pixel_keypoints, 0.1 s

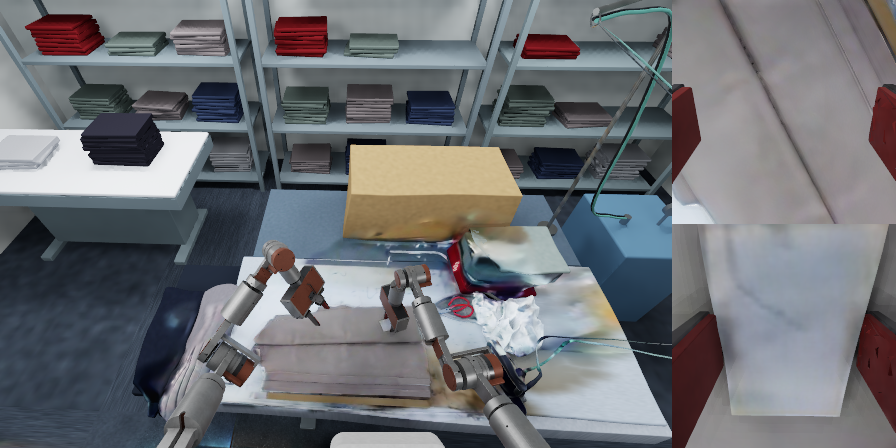R 211 385 1375, 0 69 72, 30 69 -66, 50. L -51 303 1186, 46 76 47, -44 65 -62, 62. Camera 1291, -1 -69 -72

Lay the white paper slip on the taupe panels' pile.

R557623498550638496556657502 L468600500480648502491623497
